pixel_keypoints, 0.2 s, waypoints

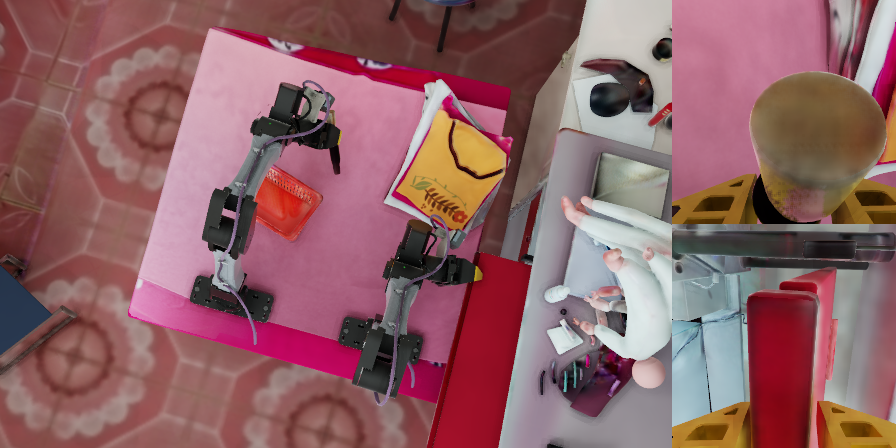R 321 120 1834, 96 18 22, 25 -14 -96, 24. L -8 -215 1905, 71 0 70, 67 29 -68, 27. Camera 1957, 0 -18 -98

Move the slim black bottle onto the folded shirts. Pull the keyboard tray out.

R590564500635578498641576502 L460360500502369501491364499
